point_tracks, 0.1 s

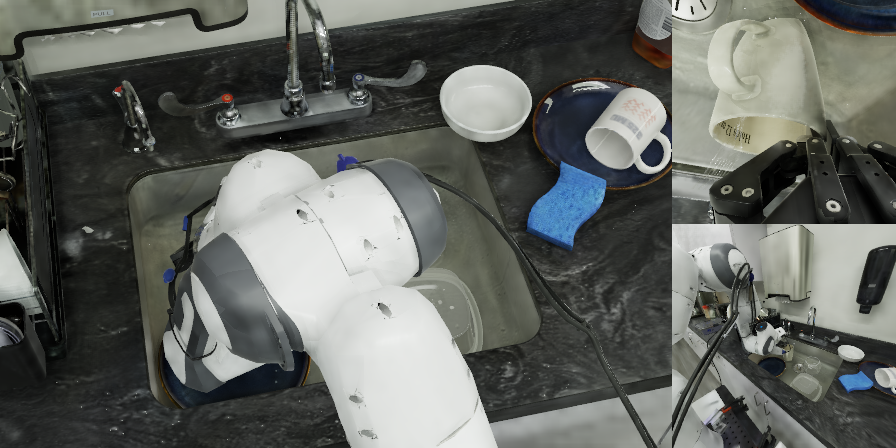R -186 23 1446, -27 -4 96, -86 46 -22, 8. Camera 1165, 0 -58 -82
0: (221.0, 244.3, 1.331)
1: (216.5, 235.1, 1.450)
2: (199.2, 244.1, 1.443)

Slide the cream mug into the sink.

0: (219.0, 241.7, 1.338)
1: (210.6, 231.9, 1.454)
2: (198.3, 238.1, 1.450)
